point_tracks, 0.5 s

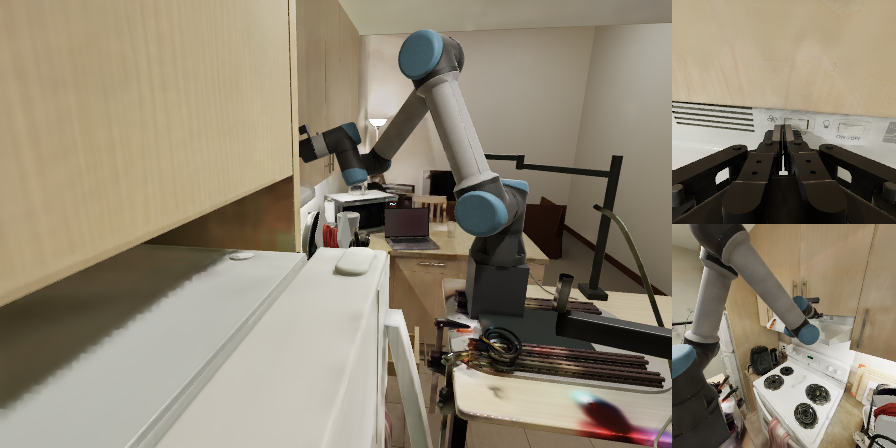R -214 -195 1265, -94 33 11, 2 -26 97, 1. Camera 883, 0 -97 -26
0: (304.8, 151.5, 1.252)
1: (270.0, 164.7, 1.255)
2: (271.2, 163.9, 1.276)

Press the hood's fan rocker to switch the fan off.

0: (302.6, 152.8, 1.253)
1: (268.0, 166.0, 1.257)
2: (269.1, 165.3, 1.276)
